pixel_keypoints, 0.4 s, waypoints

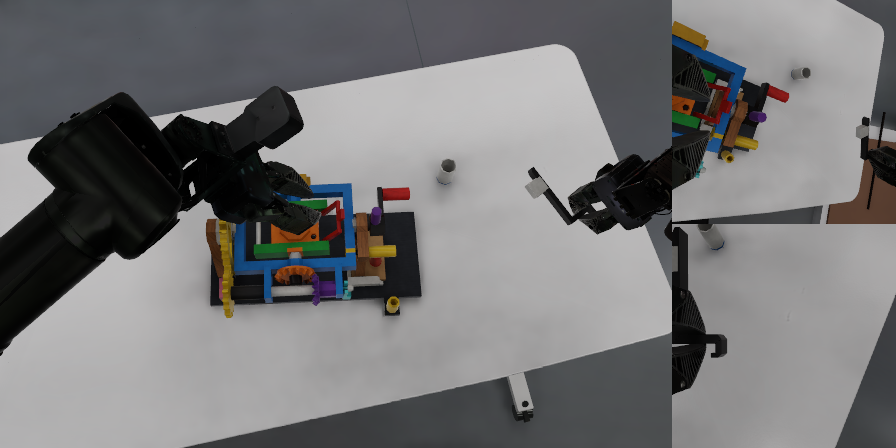R 364 -14 1024, -13 19 97, 59 80 -8, 8. L -35 -24 898, 56 17 81, 34 84 -42, 27. Camera 1099, 0 -37 -93

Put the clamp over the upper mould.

R790466413734458422739478426 L416463490499491472484457477
